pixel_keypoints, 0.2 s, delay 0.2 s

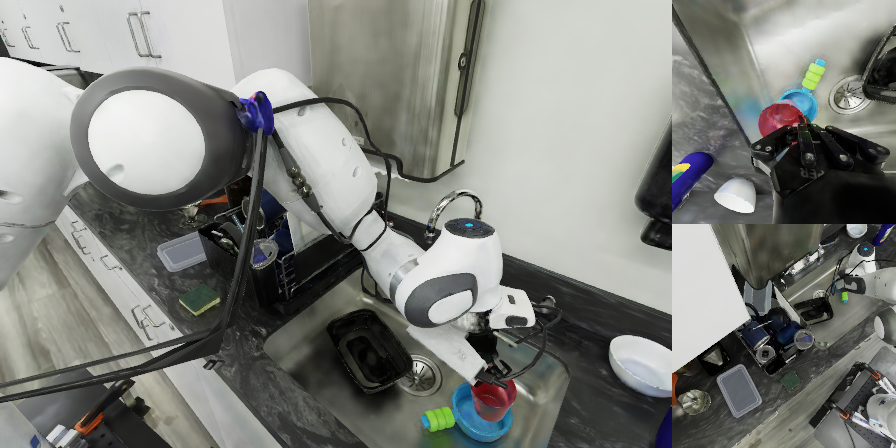R 273 299 642, 23 86 46, -50 -29 81, 5. Camera 742, -3 -86 -51

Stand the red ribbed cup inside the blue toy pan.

R642658568645733553637724545
